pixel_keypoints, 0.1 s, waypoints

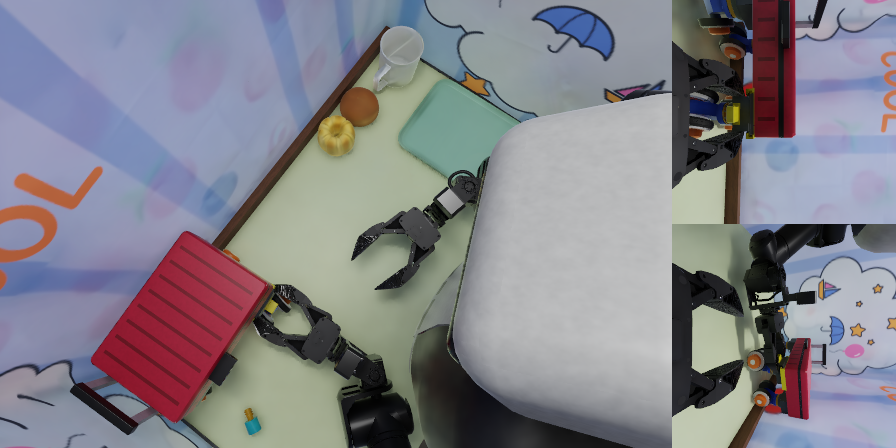R 57 99 768, -77 64 4, -62 -77 16, 69. L -146 148 752, -84 -53 4, 53 -83 19, 52. Camera 871, 0 -21 -98

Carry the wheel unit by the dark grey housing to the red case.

R575517500544601500513546501 L475661501432593499415631502
